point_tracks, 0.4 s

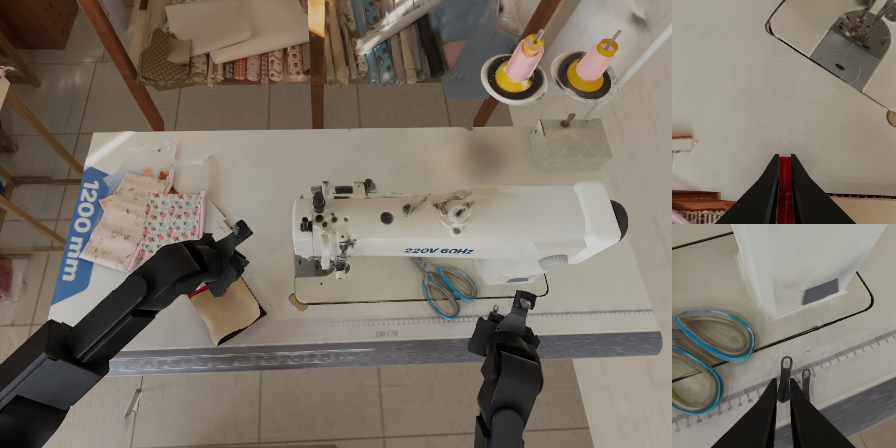R 299 178 785, 19 -29 94, 95 30 -10, 10. L -185 75 821, 41 3 91, 62 73 -30, 9. Base. Camera 827, 3 -40 -92
0: (506.8, 356.0, 0.673)
1: (486.6, 316.1, 0.787)
2: (502.2, 321.2, 0.784)
10: (198.8, 266.3, 0.711)
11: (246.0, 267.7, 0.817)
12: (238.0, 256.8, 0.825)
base: (0.000, 0.000, 0.000)

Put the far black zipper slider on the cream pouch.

0: (473.2, 357.3, 0.673)
1: (455.9, 317.3, 0.787)
2: (466.4, 319.8, 0.786)
10: (176.2, 257.3, 0.717)
11: (220.8, 251.8, 0.828)
12: (213.5, 245.9, 0.833)
